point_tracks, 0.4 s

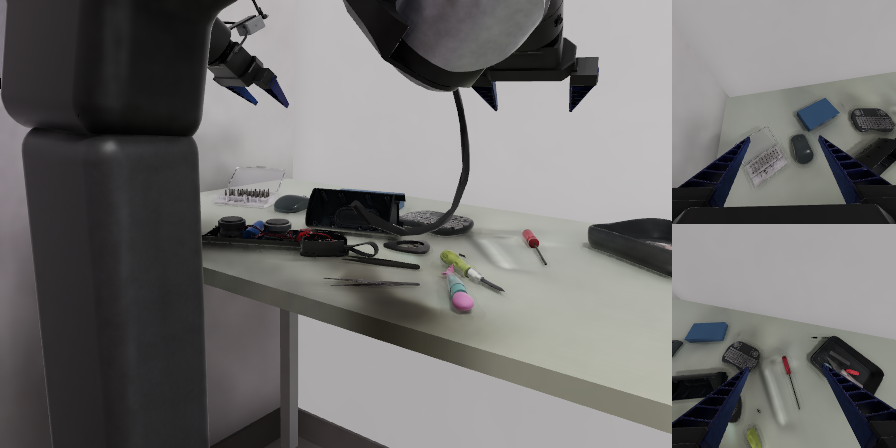R 289 -176 899, 32 39 87, 93 8 -37, 103. L -133 -244 1221, 59 45 67, 67 19 -72, 103. Camera 256, 2 -97 -23
0: (529.3, 52.8, 0.795)
1: (489.9, 104.0, 0.922)
2: (577.8, 104.5, 0.876)
10: (226.3, 64.0, 1.141)
11: (288.2, 102.8, 1.176)
12: (251.7, 100.1, 1.265)

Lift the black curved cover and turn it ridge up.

0: (522.9, 54.6, 0.803)
1: (484.0, 103.4, 0.931)
2: (570.2, 107.8, 0.885)
